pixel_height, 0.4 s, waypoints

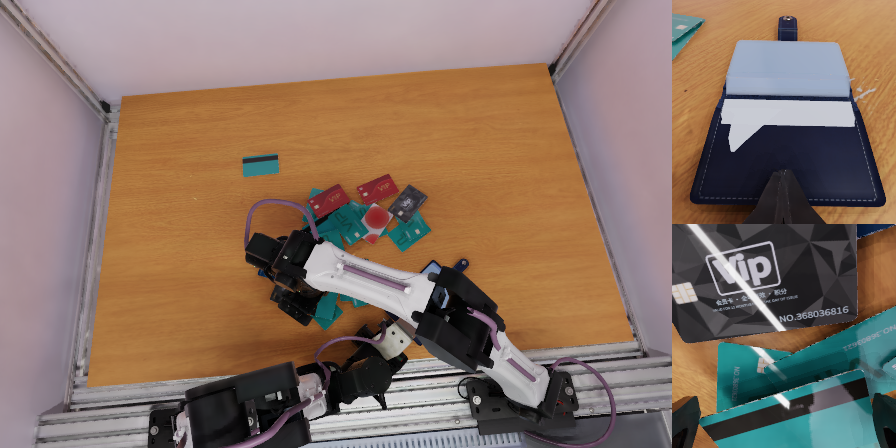R -55 833 157, 5 100 -3, 55 -1 84, 89. L 117 848 91, 65 44 62, 70 -1 -72, 0. Camera 864, -2 94 34, 100 2 0

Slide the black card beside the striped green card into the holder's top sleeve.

R313292027502499505497 L400327011499501503500
